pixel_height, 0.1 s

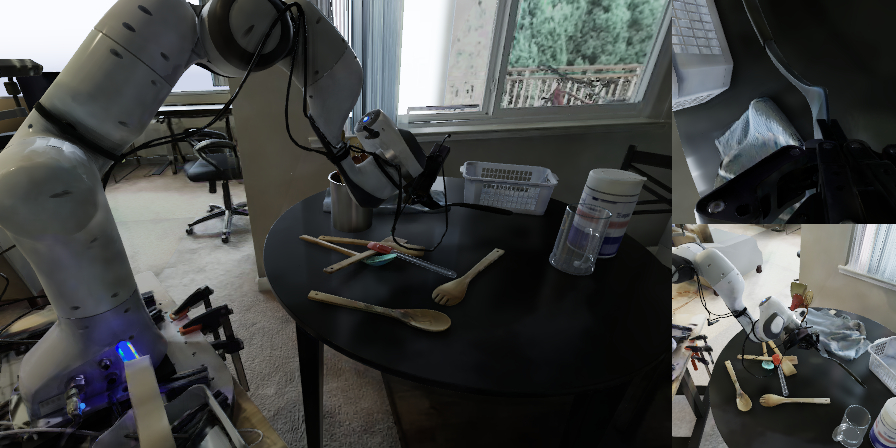R 256 383 914, 56 72 41, -50 69 -53, 3. Camera 491, -1 45 89, 100 2 0

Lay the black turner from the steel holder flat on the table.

R430204091500498499498
